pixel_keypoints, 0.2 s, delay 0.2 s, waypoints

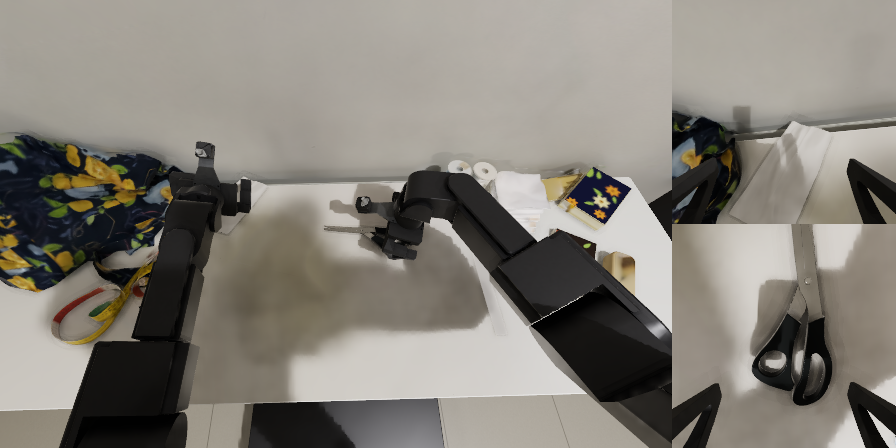R 134 27 665, -9 46 88, 25 -85 47, 99. L -246 -90 633, -9 -48 87, 98 9 15, 99. Base. Camera 642, -1 -50 -87

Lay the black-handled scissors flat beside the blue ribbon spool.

R578480521558557514565489516 L368473501414441501356432501 B500500500
